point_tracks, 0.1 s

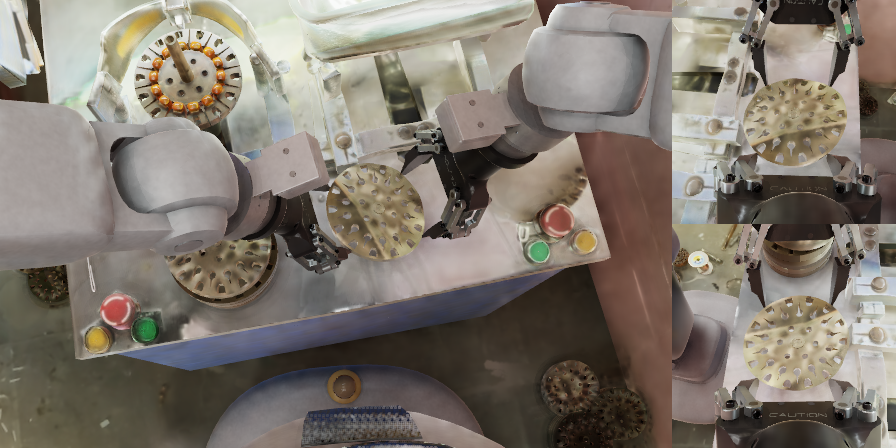R 91 -23 803, -36 33 87, -27 -93 24, 78. L 1 -4 797, 42 9 90, 30 93 -23, 78. Camera 836, 0 -24 -97
0: (470.1, 160.9, 0.699)
1: (427.8, 243.6, 0.791)
2: (402.4, 165.2, 0.815)
10: (285.2, 209.8, 0.689)
11: (349.5, 260.8, 0.786)
12: (324.0, 181.7, 0.808)

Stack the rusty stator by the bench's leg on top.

0: (415.6, 161.7, 0.643)
1: (375.3, 250.0, 0.735)
2: (347.9, 166.9, 0.757)
10: (230.2, 210.0, 0.637)
11: (308.7, 262.5, 0.733)
12: (283.0, 179.2, 0.755)
